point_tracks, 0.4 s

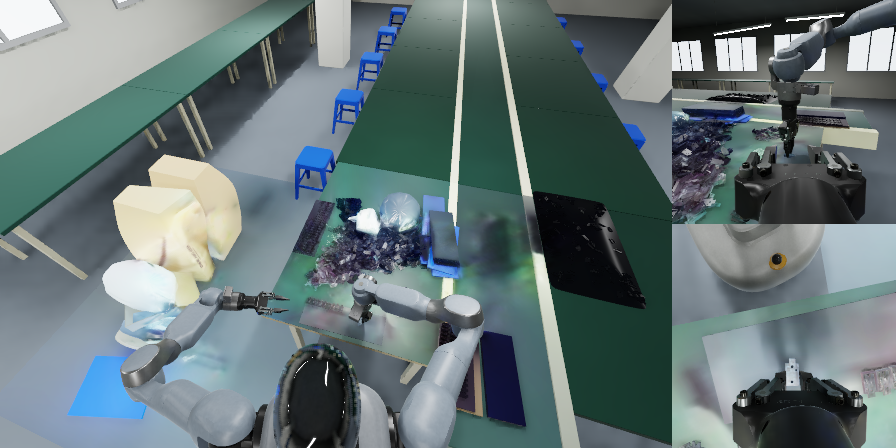R 111 443 1285, 2 64 77, -88 -35 32, 17. L -203 332 1160, 99 10 12, 0 77 -64, 43. Camera 1284, -2 -64 -77
0: (361.8, 310.5, 1.192)
1: (364.2, 323.1, 1.279)
2: (356.8, 319.3, 1.290)
10: (257.0, 302.7, 1.146)
11: (285.8, 312.1, 1.140)
12: (287.6, 297.6, 1.180)

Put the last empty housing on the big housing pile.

0: (361.0, 306.6, 1.185)
1: (362.7, 318.6, 1.274)
2: (356.6, 315.6, 1.283)
10: (256.9, 302.7, 1.146)
11: (285.8, 312.1, 1.140)
12: (287.6, 297.7, 1.180)
